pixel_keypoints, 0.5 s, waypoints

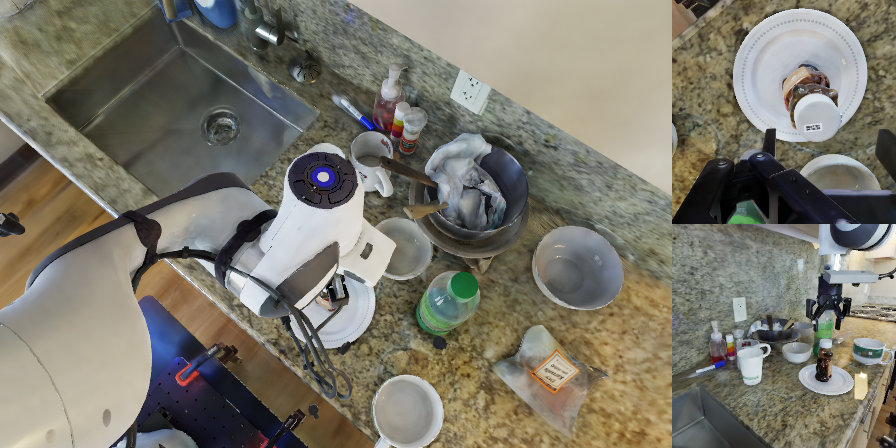R -13 81 769, 0 37 93, -26 -90 36, 75. Camera 933, 0 -37 -93

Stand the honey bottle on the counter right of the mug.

R492561607500629593487552592
